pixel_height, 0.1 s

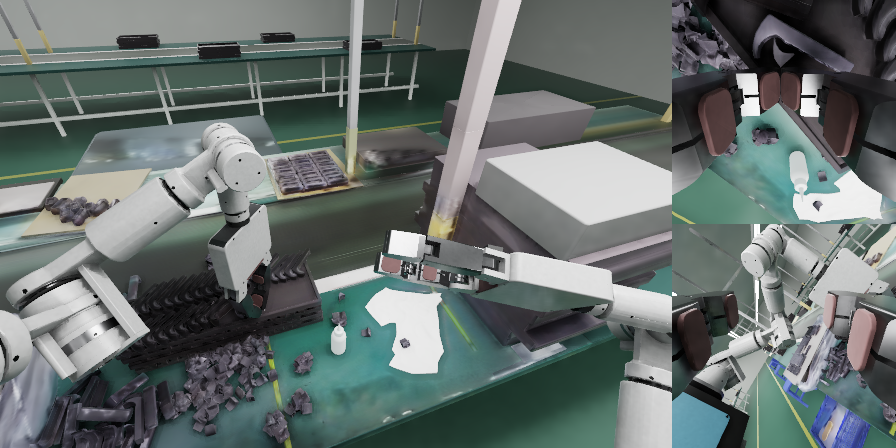R 80 338 361, -98 -10 19, 1 86 51, 101. L -193 669 508, -1 100 -1, 35 1 94, 15. Base. Camera 789, 1 61 79, 100 -1 0

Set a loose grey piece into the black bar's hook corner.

L258309126500500500501 B500500500
